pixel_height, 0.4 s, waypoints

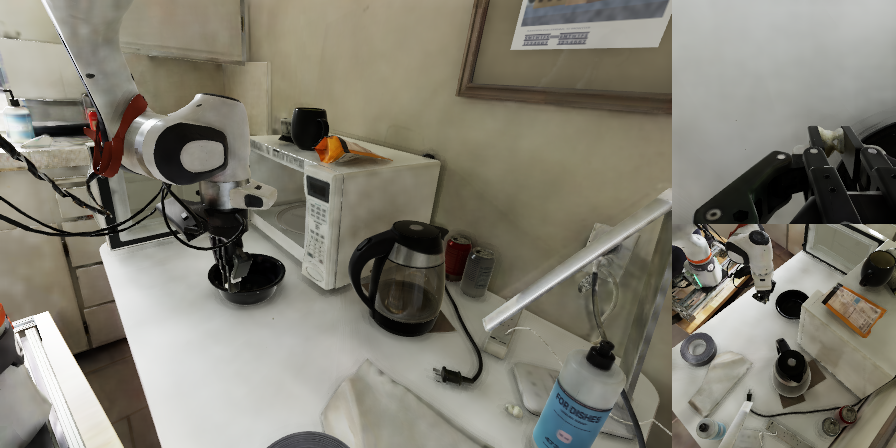R -180 375 557, 1 100 -1, -67 2 74, 20. Camera 483, 3 39 92, 100 -7 0

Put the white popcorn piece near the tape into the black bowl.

R241266103501476502499
